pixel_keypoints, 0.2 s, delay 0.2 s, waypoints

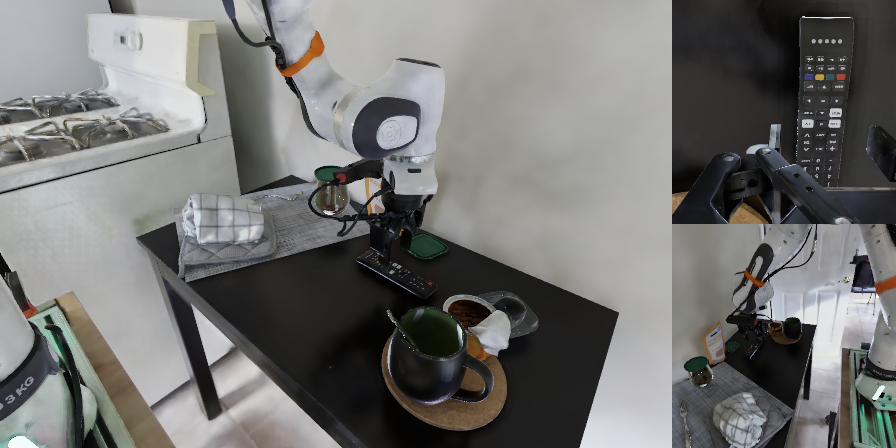R 115 57 694, -1 85 53, 69 -37 61, 63. Camera 480, 1 -85 -53

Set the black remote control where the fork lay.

R564495541546584538569557536
